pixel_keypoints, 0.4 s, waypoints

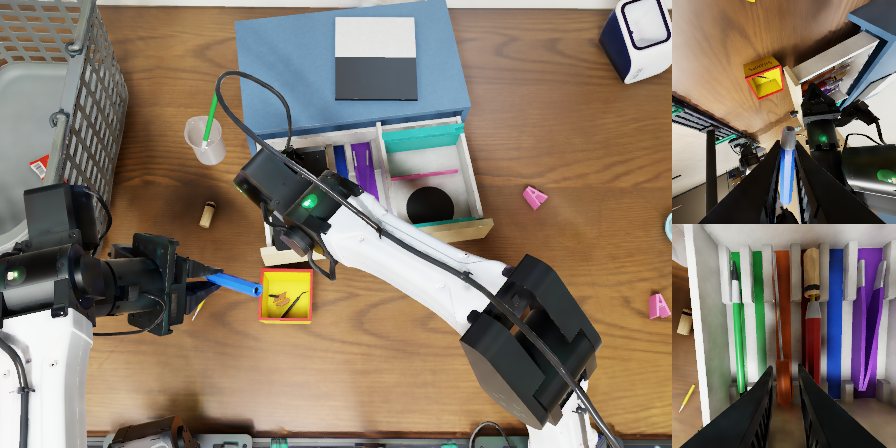R -35 -4 862, -4 -4 100, 99 -14 4, 23. L -146 63 707, 61 -1 79, 10 -99 -8, 14. Camera 898, 0 -33 -94

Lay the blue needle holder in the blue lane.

R477499500463498500490492500 L287593500378567501377592499
